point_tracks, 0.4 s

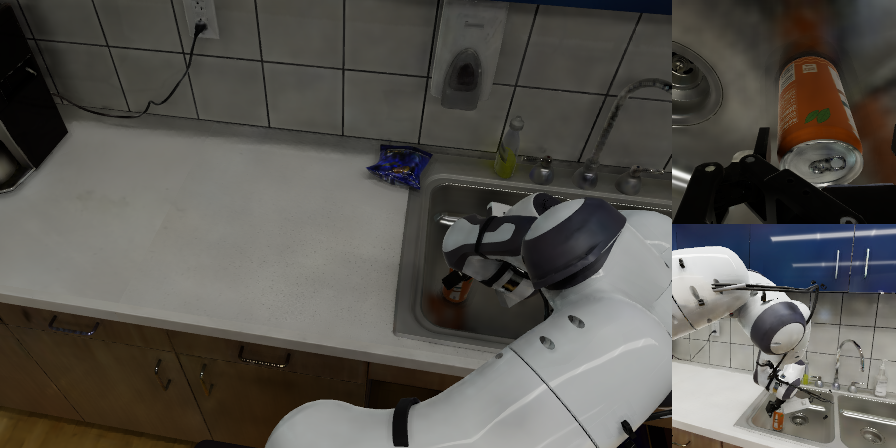R 275 113 1211, -24 41 88, -81 42 -41, 86. Camera 1115, 0 -67 -74
0: (486.8, 256.1, 1.106)
1: (477.6, 264.6, 1.233)
2: (443.2, 286.7, 1.189)

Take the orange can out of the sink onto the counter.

0: (485.4, 256.8, 1.118)
1: (469.2, 270.5, 1.235)
2: (452.0, 281.3, 1.214)
